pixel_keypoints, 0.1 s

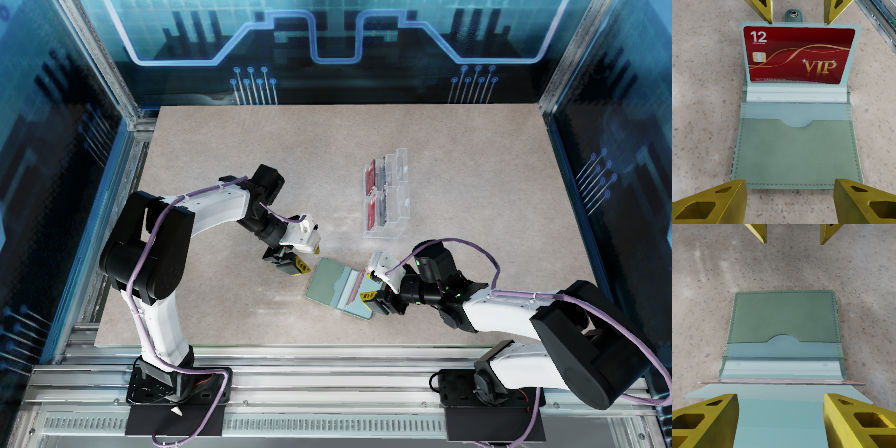R 69 132 938, -78 3 63, 35 -81 47, 41. L -56 77 960, 69 57 44, -35 80 -49, 44. Camera 933, -1 -51 -86

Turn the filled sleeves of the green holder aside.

R581595497526612496536570499 L420494500460557504469513511
